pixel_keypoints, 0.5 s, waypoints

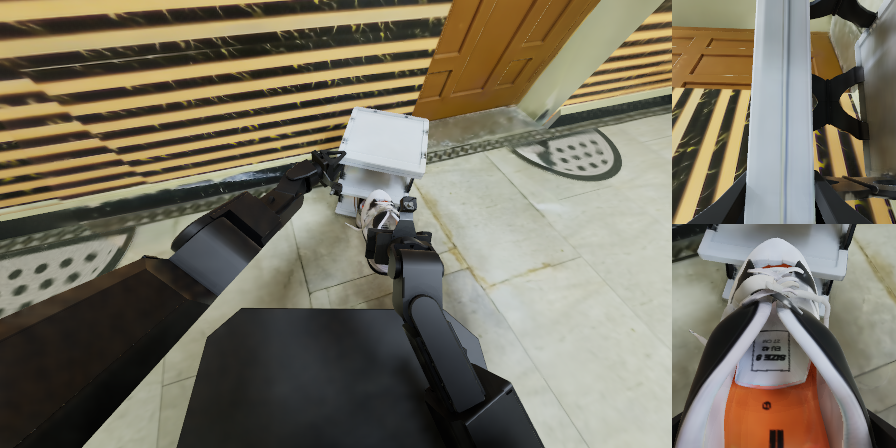R 132 32 506, 3 -23 97, 100 6 -1, 85. L 20 -205 664, 80 -51 31, -1 51 86, 32. Base. Camera 780, 2 -51 -86

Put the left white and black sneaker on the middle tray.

R564509605539486577564488580 L474427500506405480507398521 B500500500
